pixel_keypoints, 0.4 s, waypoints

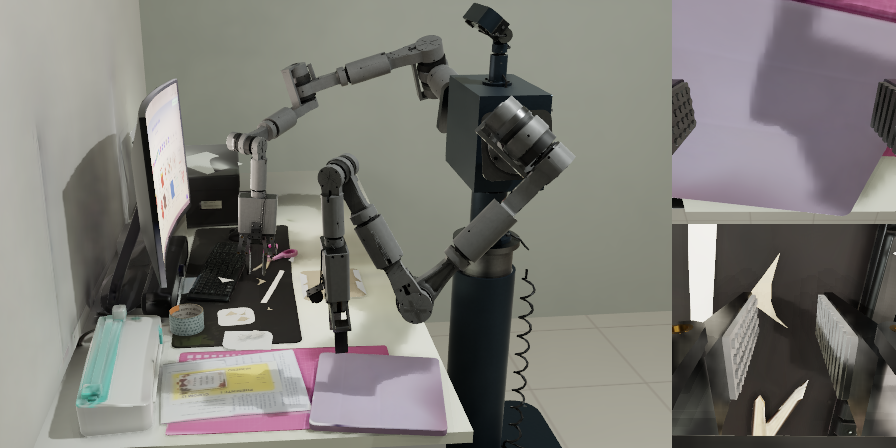R -205 114 2052, -6 93 36, -100 -5 -3, 31. L 5 221 1516, 4 94 35, -12 -34 93, 81. Camera 851, 0 -94 -34

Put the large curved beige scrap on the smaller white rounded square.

R424511503437574503414576501
